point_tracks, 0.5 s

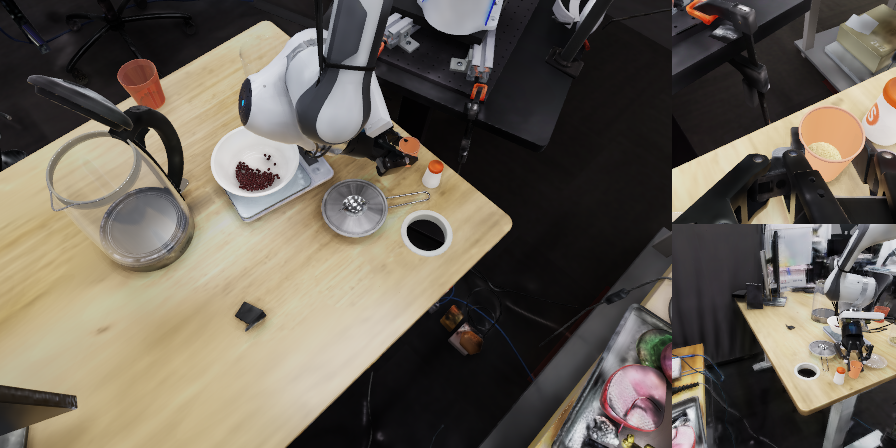R 140 -141 835, 80 10 59, 21 88 -44, 38. Camera 715, 0 -45 -89
0: (360.4, 137.6, 0.764)
1: (403.9, 139.3, 0.847)
2: (412.3, 163.5, 0.822)

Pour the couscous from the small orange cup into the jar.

0: (356.4, 108.0, 0.679)
1: (396.0, 111.0, 0.771)
2: (401.0, 120.2, 0.766)
